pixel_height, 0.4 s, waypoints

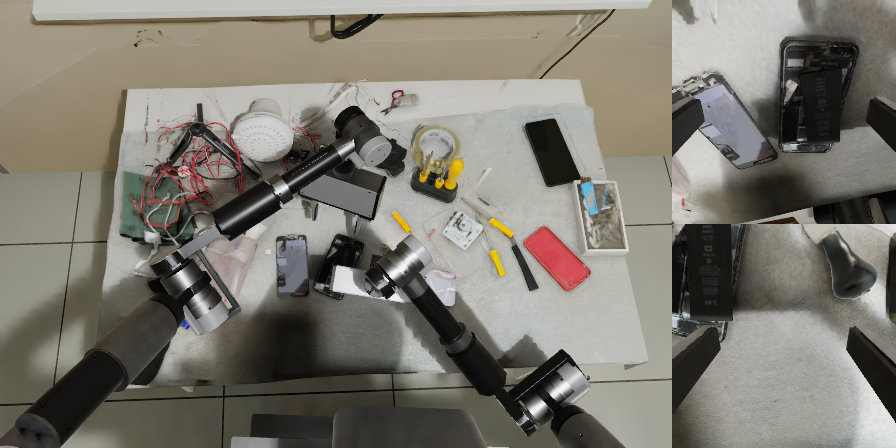R 89 1138 340, 4 96 27, 99 0 -16, 64. L 17 1134 472, -6 98 -19, 94 -1 -35, 82. Camera 1228, 1 92 38, 100 -2 0

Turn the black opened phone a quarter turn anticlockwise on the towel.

R349275055504501501494 L356237054499502501499
